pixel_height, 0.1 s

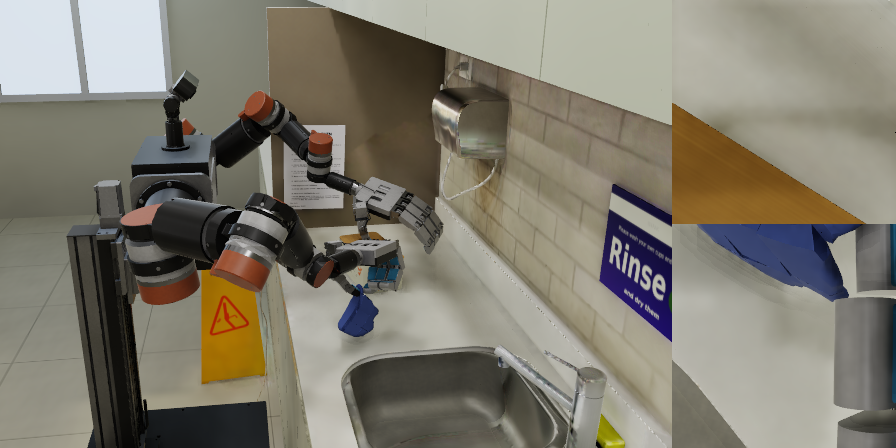R 66 726 1497, 5 99 -9, -89 0 -46, 0, tips -99 -76 127, -86 -90 120, -50 -87 90, -26 -103 87. L 153 723 1840, 13 92 37, 99 -11 -8, 144, tips -104 36 147, -158 206 126, -126 220 127, -95 235 127. Camera 840, 0 34 94, 100 0 0

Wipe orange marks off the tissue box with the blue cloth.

R363294114t500500500i500500500m500500500r500500500 L389241117500500500501t500500500i500501499m500500500r500501500
